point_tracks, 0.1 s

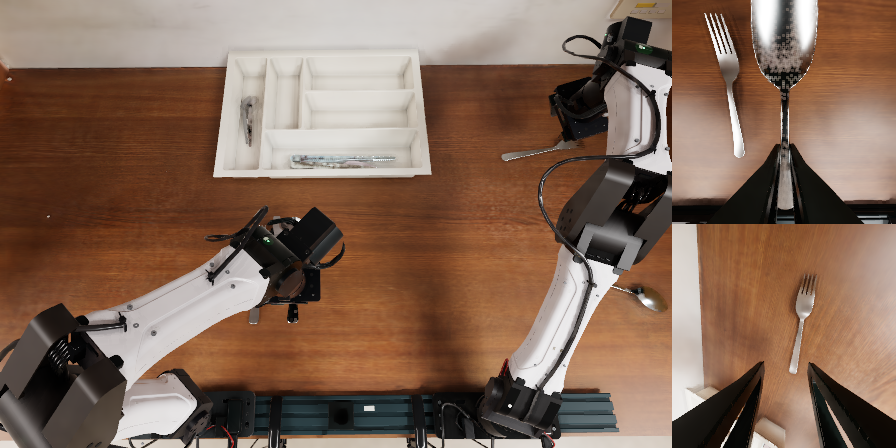R 438 -194 857, 5 11 99, 28 95 -12, 45. L -74 109 767, 1 25 97, 100 -2 -1, 11. Camera 813, 0 -40 -91
0: (593.1, 100.6, 0.738)
1: (555.1, 109.1, 0.861)
2: (566.4, 140.0, 0.854)
10: (285.1, 277.9, 0.651)
11: (302.7, 286.6, 0.767)
12: (284.7, 286.9, 0.767)

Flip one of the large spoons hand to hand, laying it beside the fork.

0: (593.4, 105.8, 0.754)
1: (559.1, 116.1, 0.878)
2: (569.7, 146.5, 0.867)
10: (284.7, 276.7, 0.651)
11: (298.1, 284.8, 0.768)
12: (286.6, 285.1, 0.767)
